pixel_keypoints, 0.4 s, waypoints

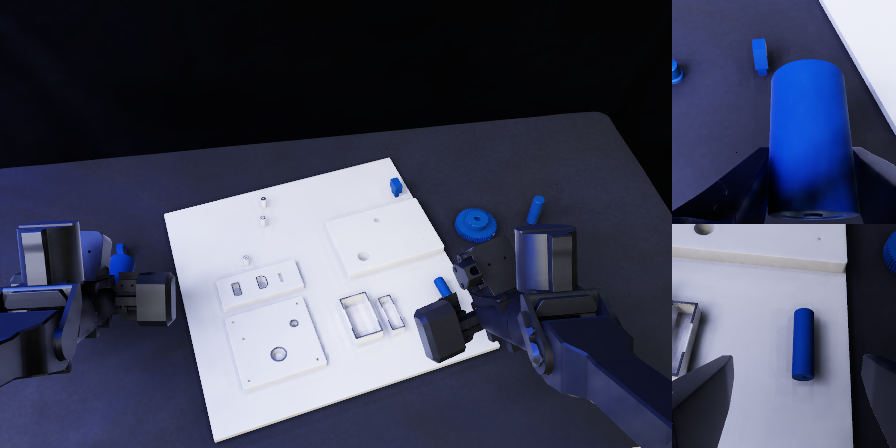R 162 90 779, -28 -9 96, 91 -34 23, 53. L -288 82 803, -2 -12 99, 100 1 2, 30. Camera 734, -1 -65 -76

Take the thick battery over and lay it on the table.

R678640526605621524651597522 L253656557302619549269622549
